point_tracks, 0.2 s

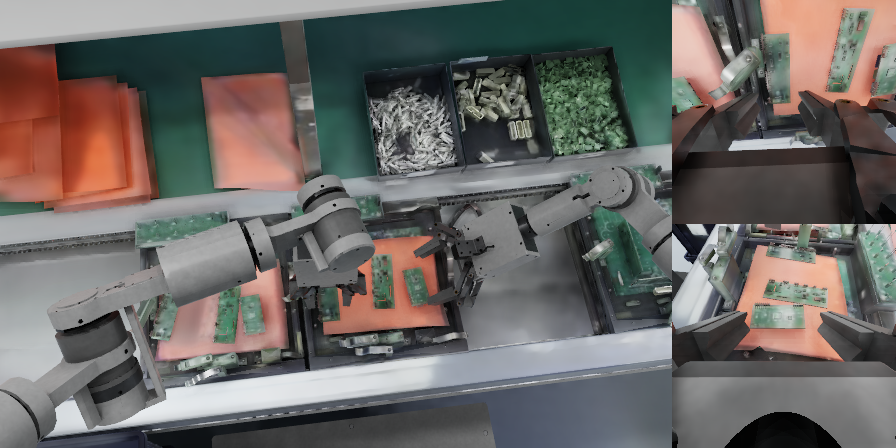R 153 93 1147, -67 42 61, -21 -90 39, 74. L -12 125 1106, 1 46 89, 100 -7 2, 46. Camera 1238, 0 -41 -91
0: (481.0, 250.1, 1.074)
1: (432.4, 303.8, 1.129)
2: (418.1, 253.0, 1.166)
10: (326.6, 270.2, 1.000)
11: (348.2, 297.8, 1.107)
12: (308.8, 300.5, 1.106)

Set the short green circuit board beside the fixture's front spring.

0: (480.0, 253.8, 1.077)
1: (431.4, 307.5, 1.130)
2: (417.0, 256.8, 1.168)
10: (326.6, 270.2, 1.000)
11: (349.0, 297.8, 1.107)
12: (308.1, 300.6, 1.106)
